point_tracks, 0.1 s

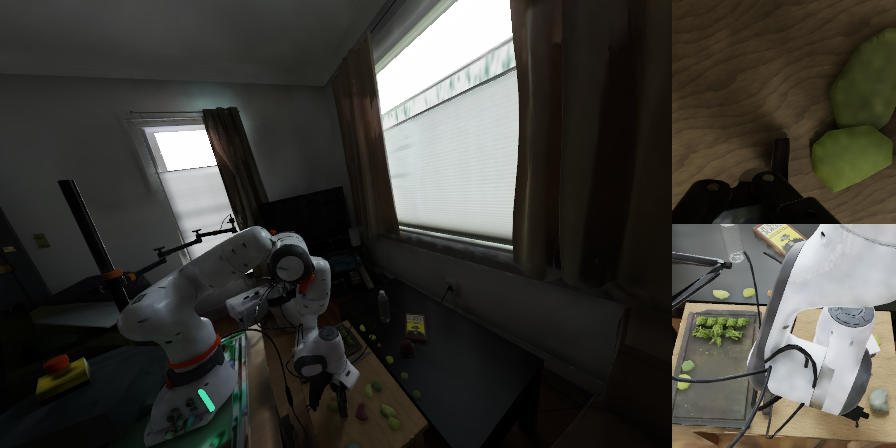R 32 710 738, 17 96 23, -7 -22 97, 60. Camera 885, -18 -96 -22
0: (339.0, 381.4, 0.710)
1: (345.2, 417.2, 0.699)
2: (343.0, 393.5, 0.777)

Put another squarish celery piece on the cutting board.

0: (339.0, 381.4, 0.710)
1: (345.1, 416.4, 0.701)
2: (343.0, 394.1, 0.775)
